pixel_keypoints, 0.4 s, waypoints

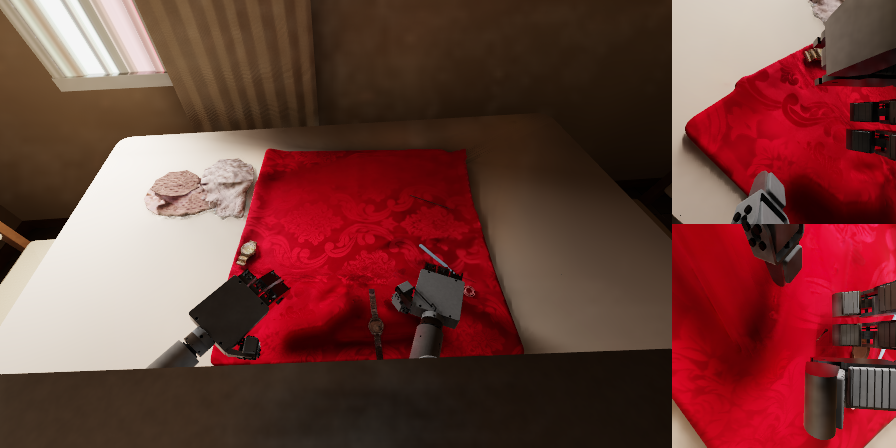R 209 188 733, -12 51 85, -81 44 -38, 44, tips -59 -65 137, -69 -116 136, -47 -137 136, -6 -90 64. L -168 206 638, -5 60 80, 21 -77 60, 84, tips -58 67 139, -76 160 130, -55 188 129, -11 105 32. Base. Camera 718, -2 -62 -78

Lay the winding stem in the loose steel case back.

R600587501590600503570622500t500500500i500501500m500500500r500500500 L414607500433605503414677497t500501500i500499500m500500500 B500500500
